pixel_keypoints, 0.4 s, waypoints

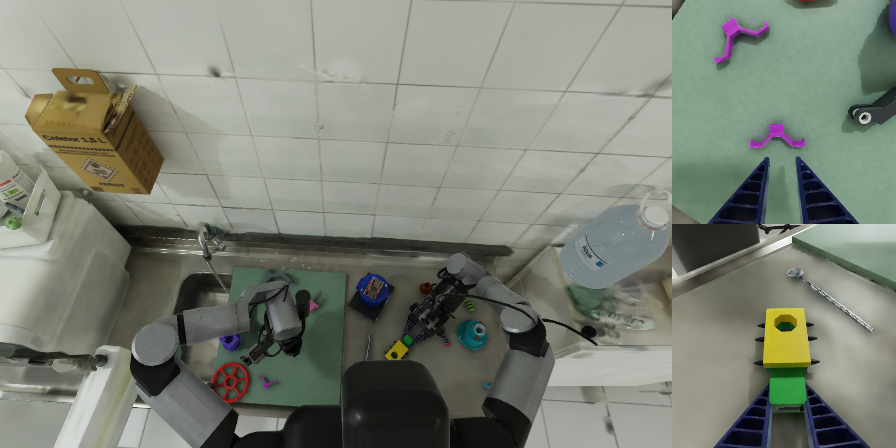R 219 359 1119, -61 78 15, -71 -62 35, 26. L -147 351 1065, -11 58 80, -65 -66 39, 24. Camera 1170, -1 -48 -88

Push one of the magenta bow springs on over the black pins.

R596631500574677504568671496 L450665500446678498454692502
